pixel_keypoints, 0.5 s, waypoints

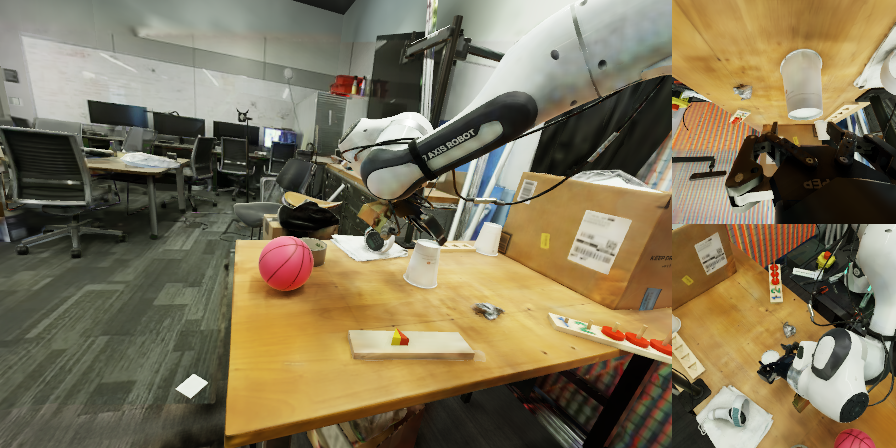R 247 34 692, 64 66 41, -26 -31 91, 81. Camera 330, 13 -95 -29

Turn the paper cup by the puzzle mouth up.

R569496528605550536584529521
